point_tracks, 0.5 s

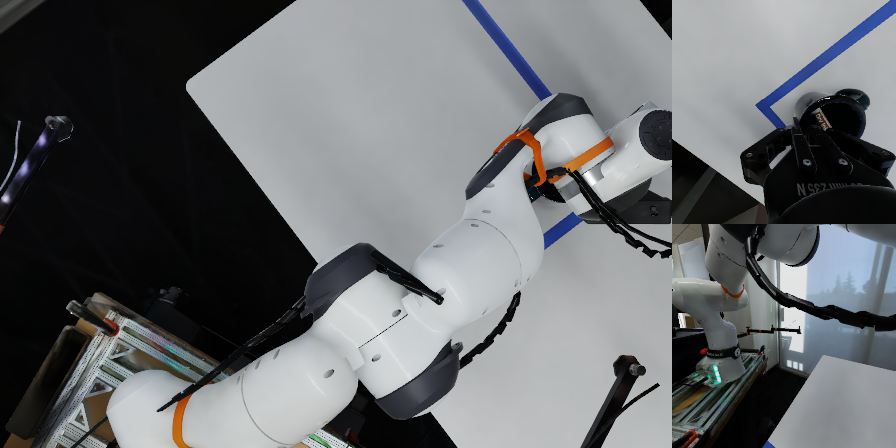R 428 -86 1475, -1 9 100, -100 -1 -1, 12. Camera 1533, 1 -10 -100
0: (610.6, 161.9, 1.356)
1: (597.2, 173.6, 1.475)
2: (578.2, 173.5, 1.475)

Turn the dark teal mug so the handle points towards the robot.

0: (609.7, 161.3, 1.356)
1: (602.2, 173.6, 1.476)
2: (571.4, 173.4, 1.475)
